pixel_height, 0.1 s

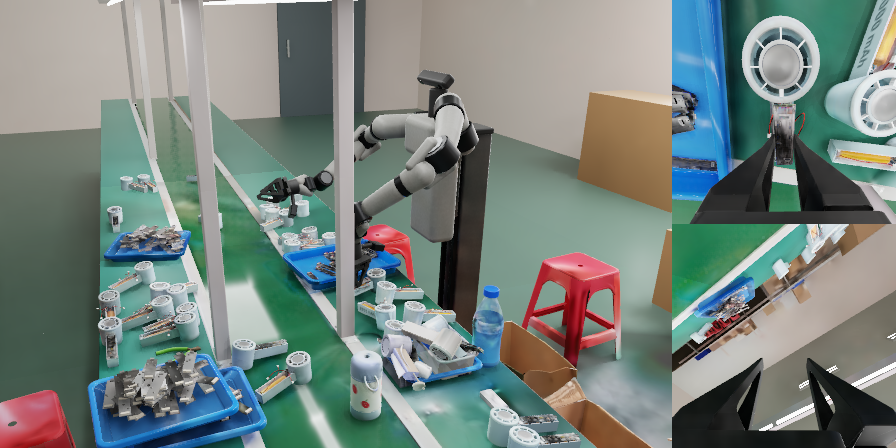R -263 620 2007, -89 9 -45, 33 -56 -76, 54. L 63 788 1642, 13 99 7, 57 -1 -82, 22. Camera 839, 0 34 94, 100 0 0

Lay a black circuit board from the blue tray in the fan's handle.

R262194219500500500502 L357281052500501500478
